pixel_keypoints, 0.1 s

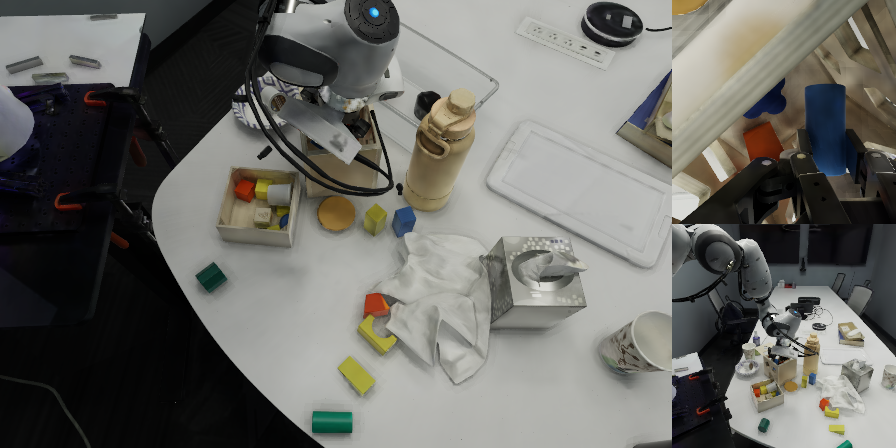R -13 -186 828, -16 16 97, -82 -57 -4, 28. Camera 745, 0 -45 -89

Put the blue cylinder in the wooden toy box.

R504325516499368513491361515
